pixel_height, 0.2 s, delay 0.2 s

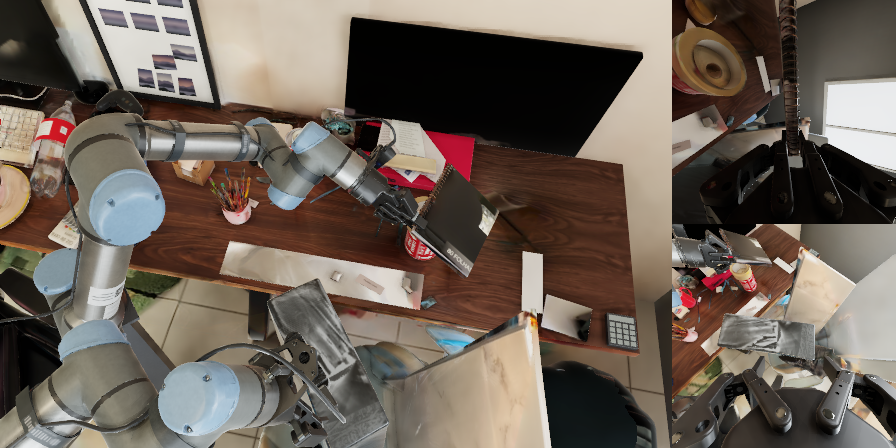R -41 885 210, 36 91 22, 54 -1 -84, 87. L 184 1043 615, 79 45 -41, 39 -89 -22, 18. Camera 1326, 0 86 51, 100 0 0

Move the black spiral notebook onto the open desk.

R308396440500500500501 L367197288504533509482
